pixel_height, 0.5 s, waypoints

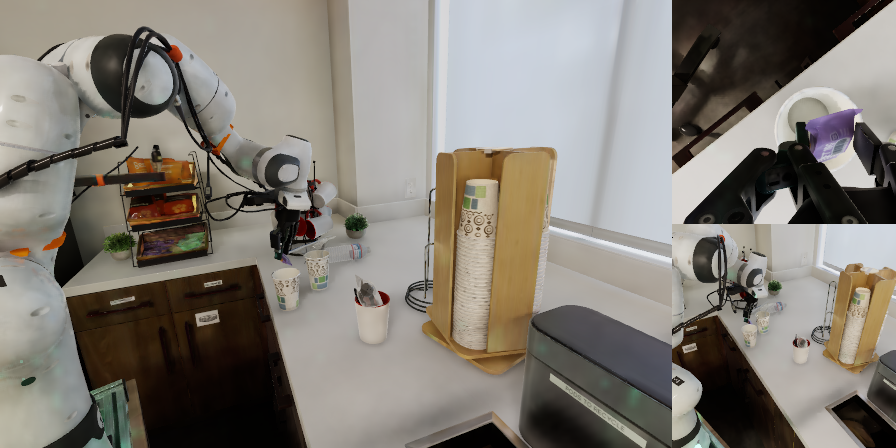R -184 342 930, -24 97 7, 34 1 94, 40. Camera 521, -2 27 96, 100 6 0

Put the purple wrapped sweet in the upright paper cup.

R286278097501500499461
